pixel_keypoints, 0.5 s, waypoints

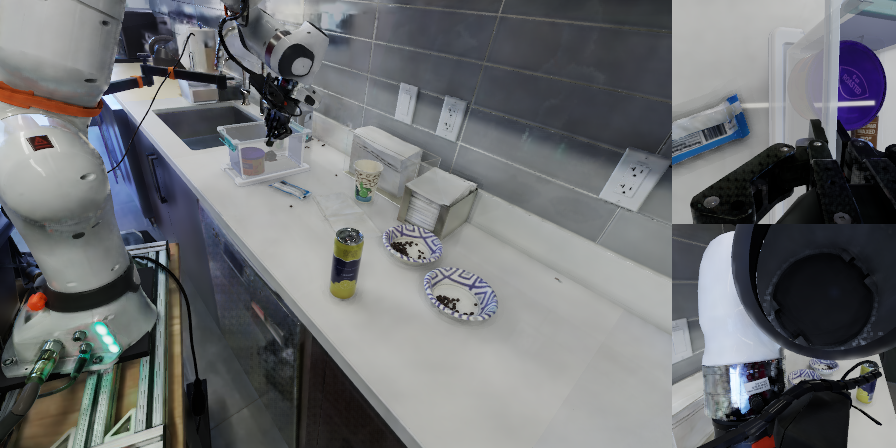R -207 -257 1020, -47 68 56, -54 -72 43, 11. Camera 514, 9 -82 -56

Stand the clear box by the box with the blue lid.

R448309479435365482432359478
